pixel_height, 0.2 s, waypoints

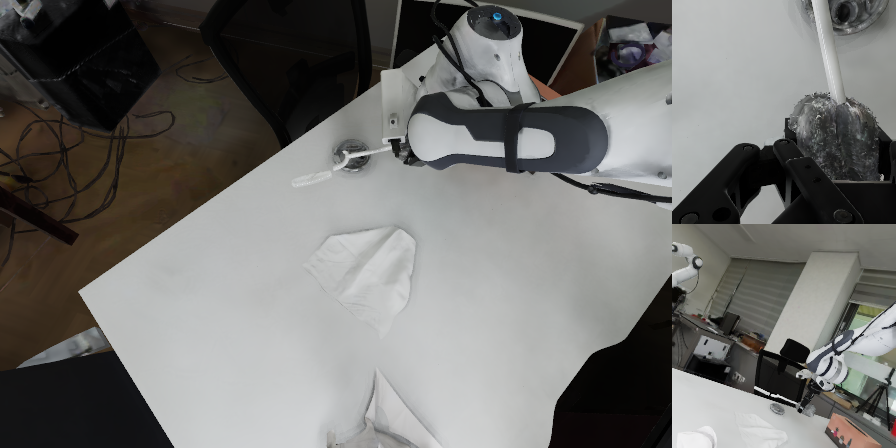R 159 629 493, -12 98 17, 3 -17 98, 52. Camera 722, 0 89 45, 100 0 0

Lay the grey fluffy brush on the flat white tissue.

R408149092500500500461
